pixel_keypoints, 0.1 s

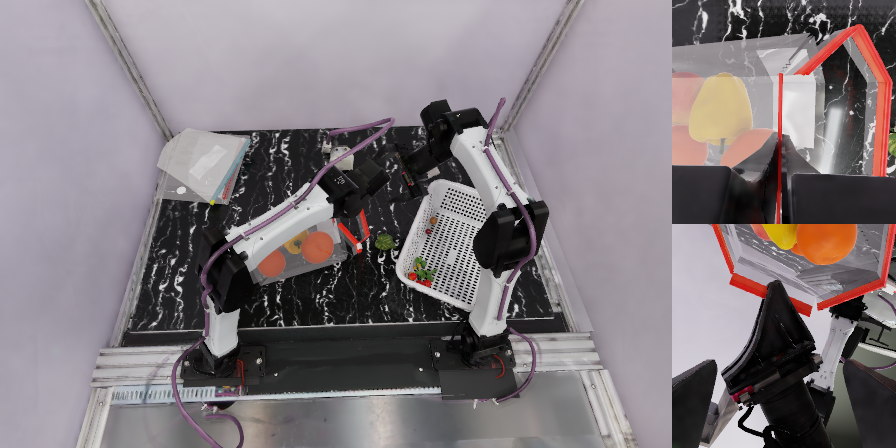R 100 -93 866, -71 42 57, 44 89 -11, 88. L -14 -46 906, -22 -22 95, 98 -9 20, 1. Camera 954, 0 -51 -86

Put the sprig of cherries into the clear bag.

R601406512549421520573481509 L502486494494472494488472496
